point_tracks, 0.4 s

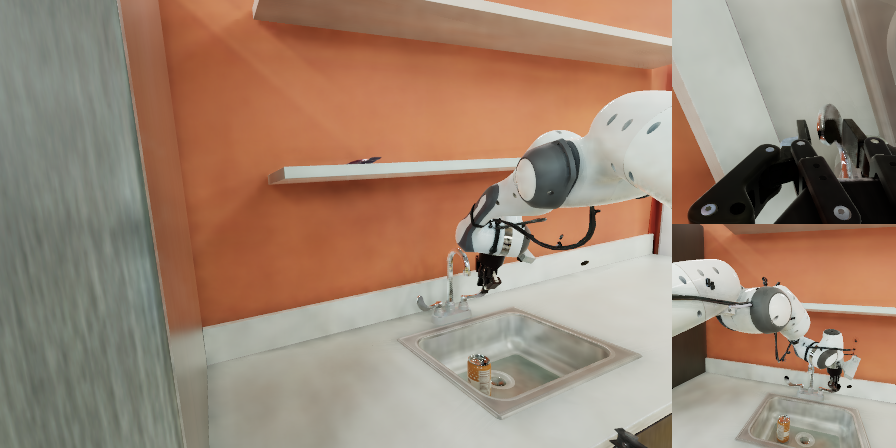R 499 213 1105, 4 83 56, 6 56 -83, 32. Camera 591, -6 -99 -13
0: (490.6, 259.7, 1.037)
1: (479.5, 281.3, 1.126)
2: (486.1, 292.3, 1.083)

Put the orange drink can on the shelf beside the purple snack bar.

0: (498.0, 246.5, 1.000)
1: (481.8, 264.8, 1.110)
2: (495.7, 286.6, 1.024)
